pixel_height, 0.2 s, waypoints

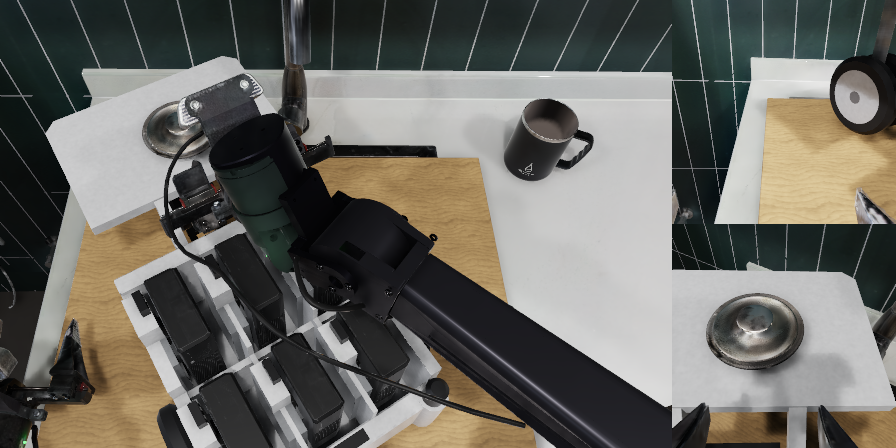R -95 471 360, -45 47 76, 86 -2 51, 55. L -327 649 236, 2 6 100, 100 -6 -2, 88. Camera 753, 3 86 52, 100 -4 0

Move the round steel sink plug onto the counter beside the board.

R215155284499499500498
